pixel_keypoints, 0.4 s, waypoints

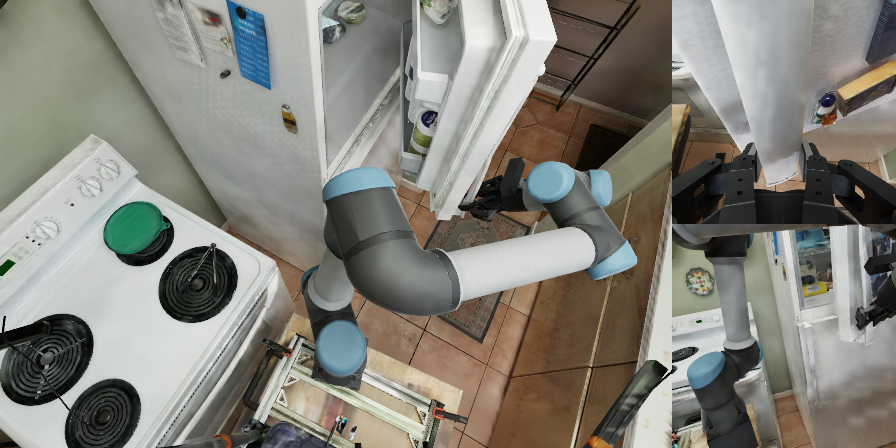R 344 -62 925, -62 3 78, 46 -79 40, 30. Camera 1074, 0 -45 -89

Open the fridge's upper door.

R692457500642474500646456497
